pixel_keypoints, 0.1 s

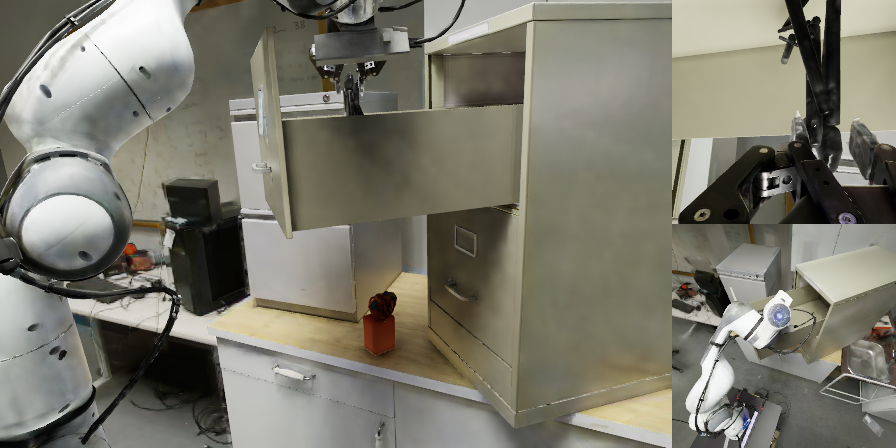R 24 -255 800, 2 43 90, -100 7 -1, 33. Camera 627, -6 -97 -25

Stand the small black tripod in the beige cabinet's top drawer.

R515218504535296504493300503
